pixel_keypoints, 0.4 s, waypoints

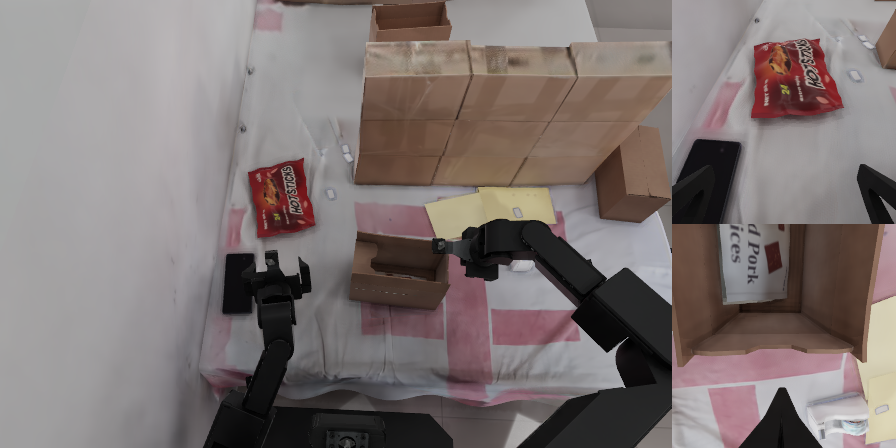R 279 85 1068, -14 32 94, 11 -94 33, 0. L -135 92 1136, -10 -56 82, 99 -10 5, 99. Camera 1188, 0 -43 -90

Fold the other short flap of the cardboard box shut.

R627535519606564517607551517 L442614500468556500414564500
